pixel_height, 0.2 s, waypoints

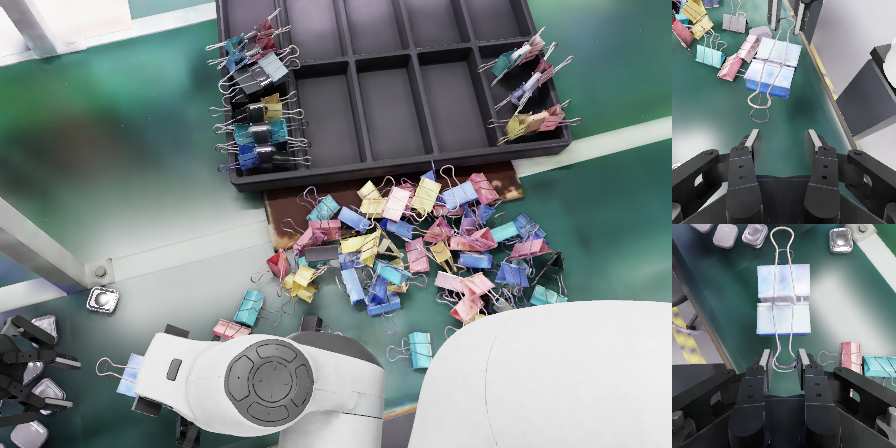R -183 791 85, -40 91 7, 26 4 97, 23. L -353 785 95, 60 80 -8, -3 -8 -100, 40. Camera 936, 0 93 37, 100 0 0

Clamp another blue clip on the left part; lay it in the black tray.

R221369162497509496478 L078383157491486508499
